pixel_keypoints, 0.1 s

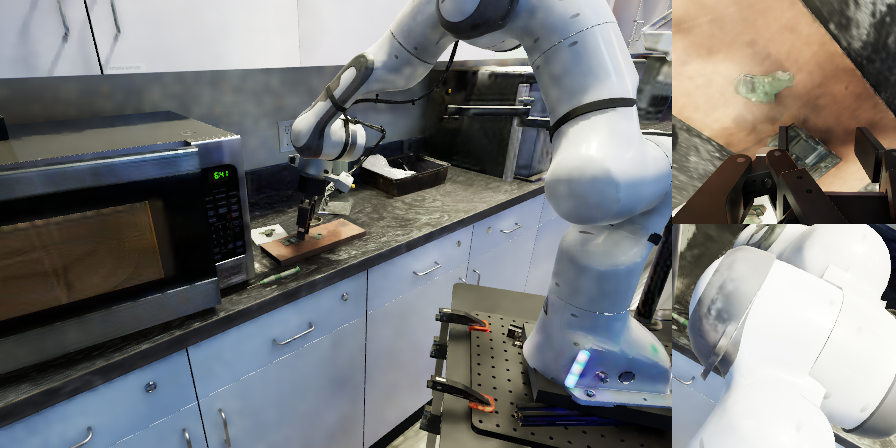R -89 26 1047, -20 94 28, -11 26 -96, 52. Camera 496, -1 -91 -41

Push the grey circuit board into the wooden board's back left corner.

R474453504468511500464521508
